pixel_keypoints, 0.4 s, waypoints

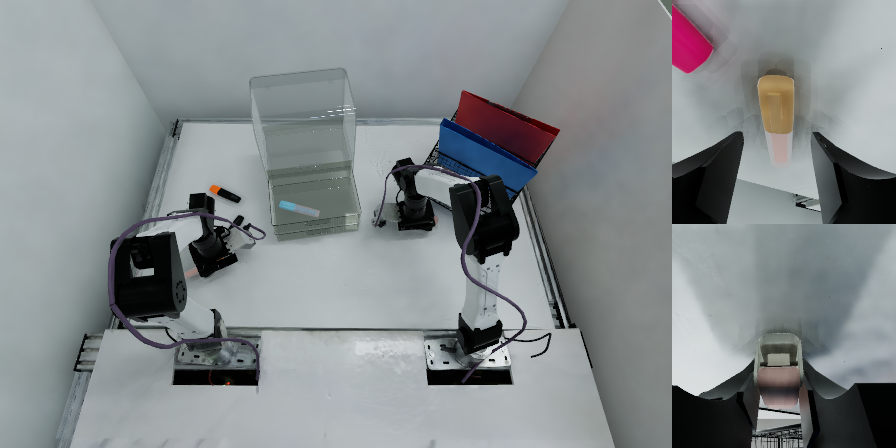R 264 -1 1088, 15 45 88, -10 -88 47, 26. L -359 110 1015, -7 41 91, 47 82 -33, 53. Camera 965, 0 -48 -88

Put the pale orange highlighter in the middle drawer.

R592469500591507502587491498 L358539507375581504365544507
